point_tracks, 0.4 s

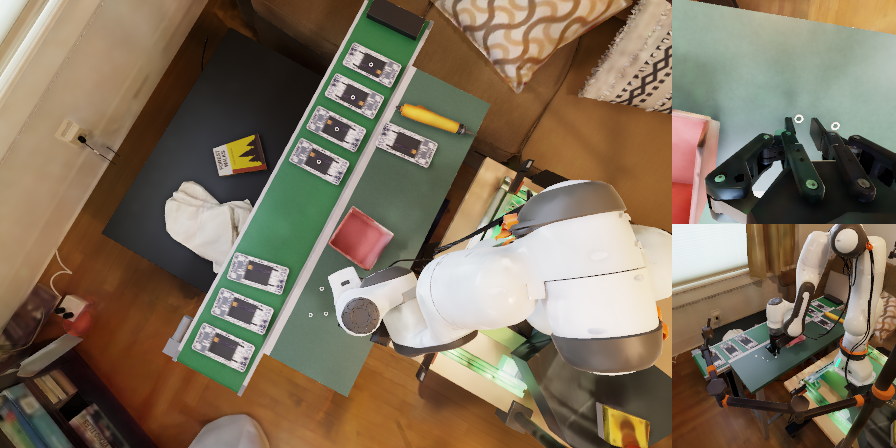R 41 207 1067, 0 12 99, -39 91 -11, 27. Camera 1407, 0 -10 -100
0: (353.3, 304.3, 0.947)
1: (354.6, 292.7, 1.069)
2: (347.9, 308.7, 1.064)

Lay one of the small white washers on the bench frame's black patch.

0: (352.2, 304.2, 0.959)
1: (353.6, 292.0, 1.080)
2: (346.8, 307.9, 1.076)
